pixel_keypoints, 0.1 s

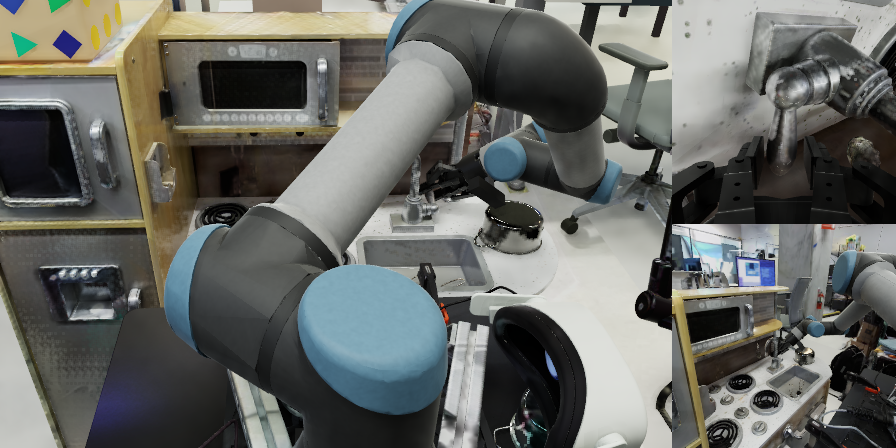R 207 -70 1340, -69 34 65, -73 -38 -57, 30. Camera 726, 1 -84 -55

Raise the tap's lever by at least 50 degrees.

R640414490601451492587441489
